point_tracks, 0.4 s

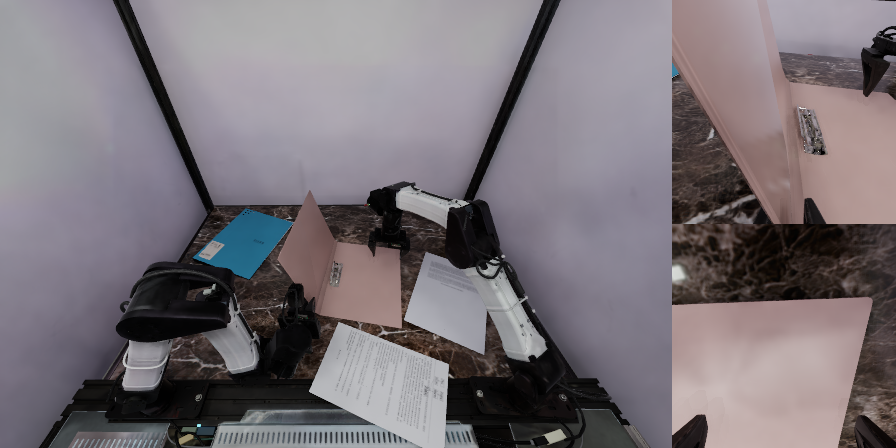R 178 106 857, 3 79 61, 98 11 -19, 85. L -73 216 686, 22 -49 85, 97 1 -25, 17. Camera 675, -1 -76 -65
0: (390.9, 227.5, 0.784)
1: (372.0, 252.5, 0.867)
2: (402.9, 256.5, 0.847)
10: (293.8, 340.1, 0.584)
11: (315.8, 302.4, 0.681)
12: (303.4, 301.3, 0.690)

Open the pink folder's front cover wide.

0: (387.8, 232.8, 0.798)
1: (369.0, 255.4, 0.886)
2: (398.9, 259.8, 0.868)
10: (292.0, 339.5, 0.587)
11: (314.7, 302.8, 0.684)
12: (304.8, 302.5, 0.694)
